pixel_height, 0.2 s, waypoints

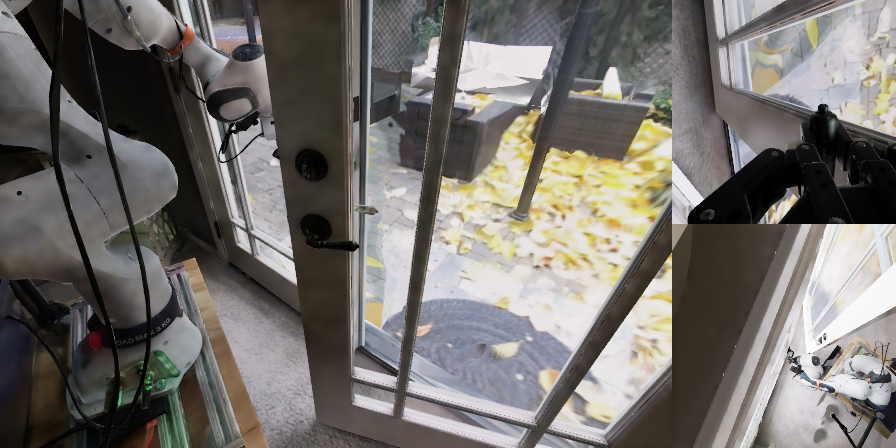R -120 418 918, 19 89 41, 59 -44 67, 20. Camera 564, -2 58 81, 100 3 0

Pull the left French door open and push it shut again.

R281167146501504503480
